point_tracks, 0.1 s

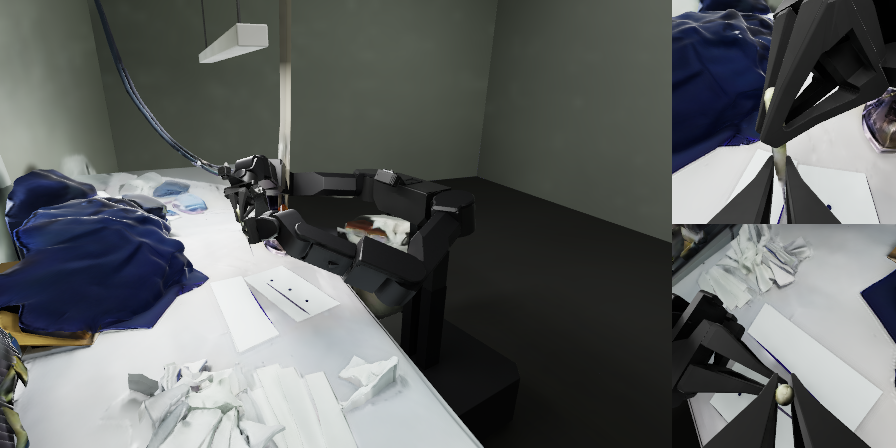R -255 -16 1101, -3 86 -51, -90 20 38, 9. L -237 15 1099, -69 9 72, 69 -25 69, 9. Base. Camera 585, 0 -94 -34
0: (246.9, 181.6, 1.162)
1: (245.0, 216.7, 1.095)
2: (236.1, 218.9, 1.106)
10: (272.8, 225.4, 1.012)
11: (251.3, 228.2, 1.109)
12: (242.3, 230.9, 1.089)
base: (0.000, 0.000, 0.000)

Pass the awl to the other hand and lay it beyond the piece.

0: (247.2, 181.5, 1.162)
1: (244.0, 217.0, 1.097)
2: (237.9, 218.5, 1.104)
10: (272.5, 225.1, 1.013)
11: (250.1, 228.3, 1.107)
12: (243.7, 230.2, 1.093)
